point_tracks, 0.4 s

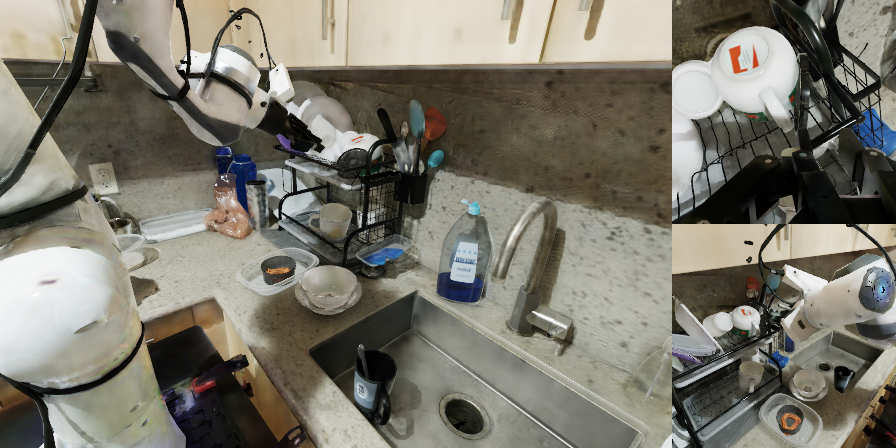R -47 -207 842, 75 30 59, 23 72 -66, 28. Camera 562, 2 -91 -41
0: (278.6, 122.3, 0.772)
1: (316.2, 139.6, 0.858)
2: (319.8, 149.8, 0.827)

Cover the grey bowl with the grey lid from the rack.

0: (279.0, 123.3, 0.775)
1: (315.9, 140.4, 0.863)
2: (319.6, 150.8, 0.832)
